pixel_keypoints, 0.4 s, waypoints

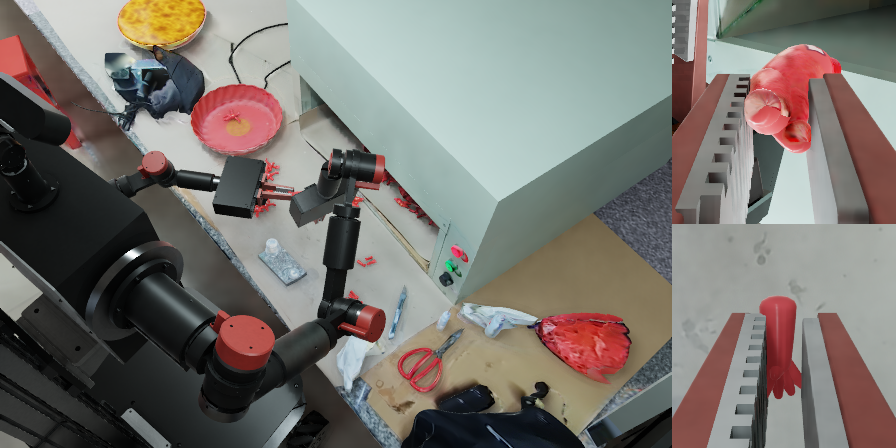R -41 -15 1335, -14 33 93, 86 -43 28, 7. L -112 -71 1343, 99 14 -7, 16 -83 53, 12. Camera 1248, 0 -54 -84

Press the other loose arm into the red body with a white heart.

R479442490469473492476467491 L402444500453448499451461501
